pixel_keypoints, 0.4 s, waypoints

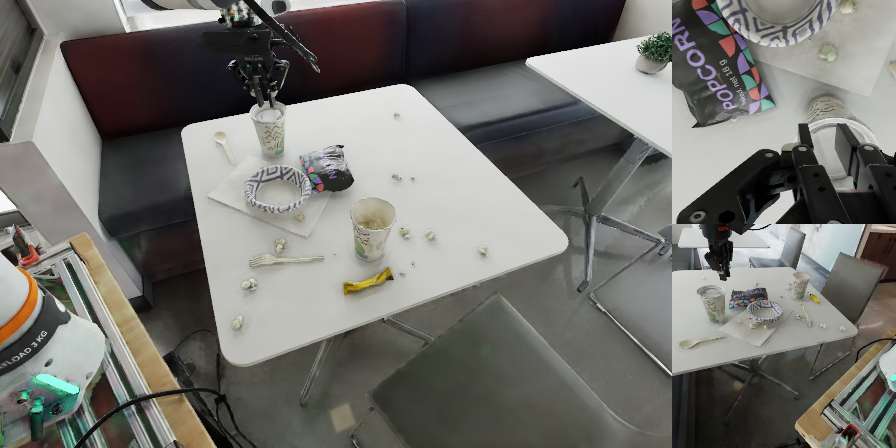R -159 -281 836, 9 66 74, -98 -8 19, 24. Camera 624, 1 -66 -75

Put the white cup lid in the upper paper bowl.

R433228533452309531431305530
